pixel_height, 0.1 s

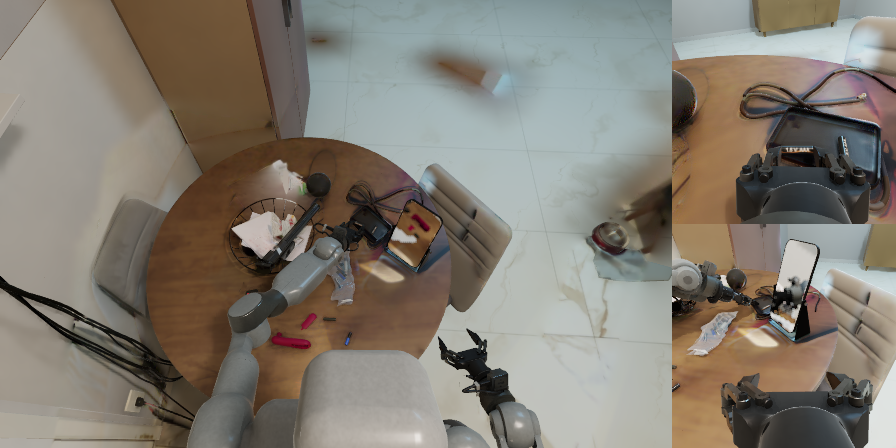R 318 1146 278, -21 56 80, 97 0 25, 89. L 57 1302 739, 38 58 72, 89 0 -46, 44. Camera 1325, -2 87 50, 100 2 0

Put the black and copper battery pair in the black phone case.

L360224019501502500491
